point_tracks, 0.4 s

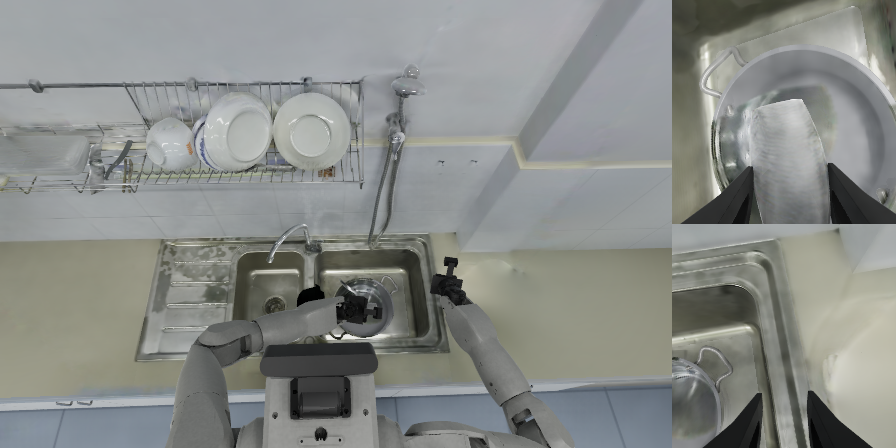R 389 201 1428, 8 -19 98, 99 14 -5, 27. L 116 336 1531, 48 18 86, -11 98 -14, 44. Camera 1518, 2 -48 -88
0: (448.2, 289.9, 1.310)
1: (435.1, 277.5, 1.429)
2: (448.0, 279.4, 1.426)
10: (351.9, 309.5, 1.428)
11: (364.5, 317.4, 1.527)
12: (366.1, 300.9, 1.536)

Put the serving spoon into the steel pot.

0: (447.7, 290.4, 1.311)
1: (434.6, 277.8, 1.430)
2: (447.7, 279.8, 1.427)
10: (354.0, 311.1, 1.481)
11: (364.5, 314.1, 1.586)
12: (365.6, 309.3, 1.588)
